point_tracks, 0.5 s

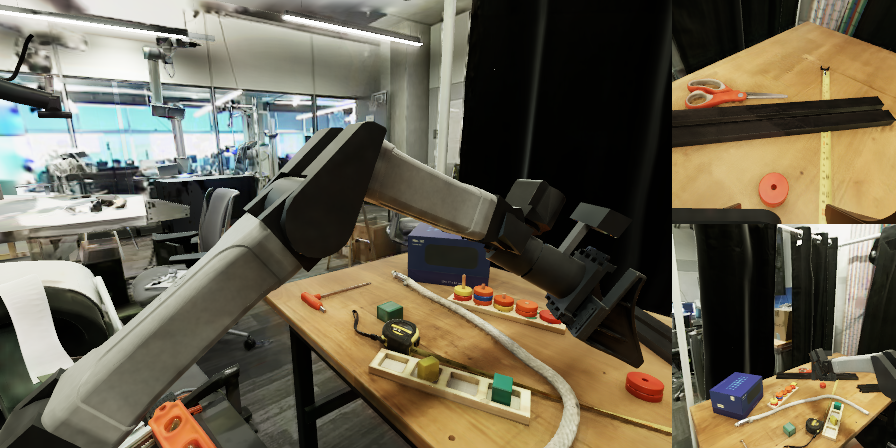R 368 157 436, 84 50 -21, -32 15 -94, 73. Camera 330, -3 -98 -21
0: (528.0, 294.1, 0.460)
1: (600.3, 327.9, 0.479)
2: (634.2, 362.7, 0.392)

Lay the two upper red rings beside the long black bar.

0: (526.9, 275.4, 0.460)
1: (600.6, 306.1, 0.480)
2: (634.1, 339.1, 0.393)
